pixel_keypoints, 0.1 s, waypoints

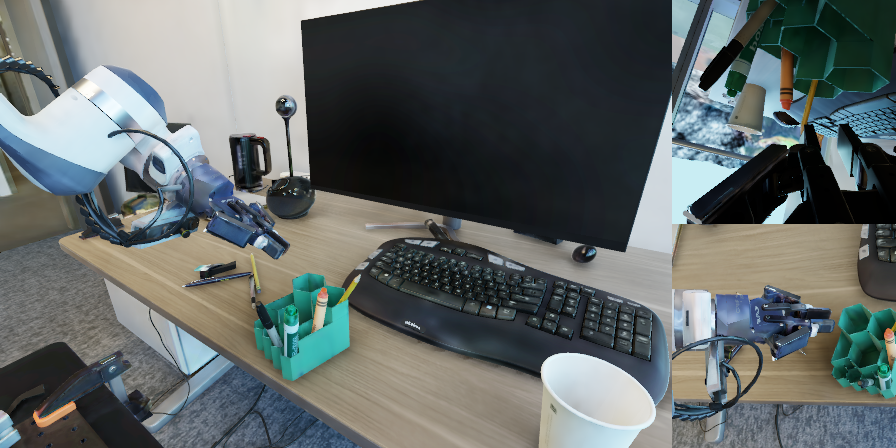R -87 35 534, 80 60 -9, 22 -16 96, 22. Camera 388, -4 -92 -38

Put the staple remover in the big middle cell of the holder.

R375443548425524569433519558
